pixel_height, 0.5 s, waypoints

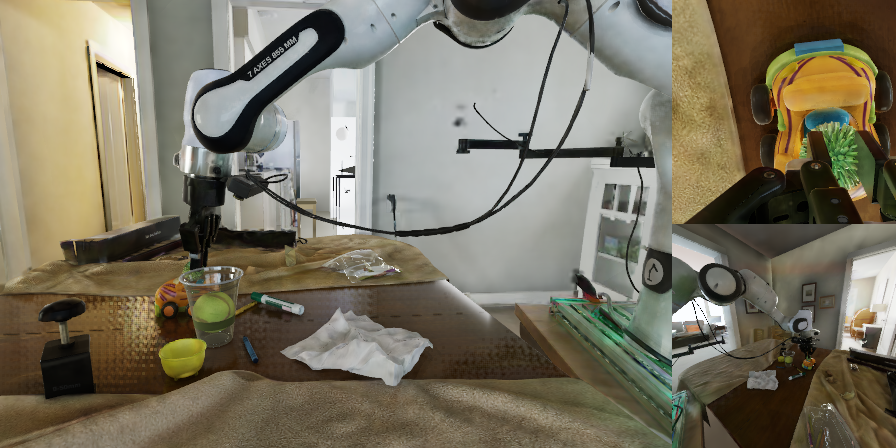R -262 188 682, -15 99 4, -5 3 -100, 21. Camera 282, 0 17 99, 100 0 0

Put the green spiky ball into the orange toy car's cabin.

R200262094500500500495
